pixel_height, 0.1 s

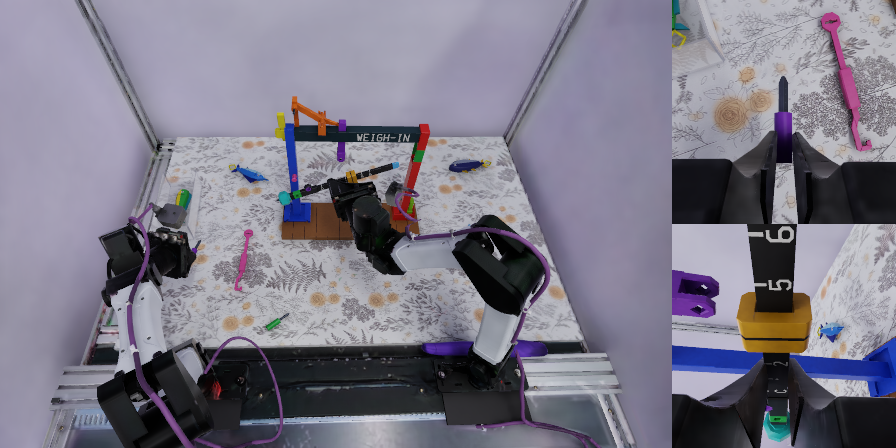R 14 704 604, -20 8 98, 23 97 -3, 16. L -322 779 449, 22 55 80, 97 -3 -25, 12. Camera 899, 2 82 57, 100 -2 0

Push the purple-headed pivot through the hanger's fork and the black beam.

R336174224508501506484 L191252155500506503488
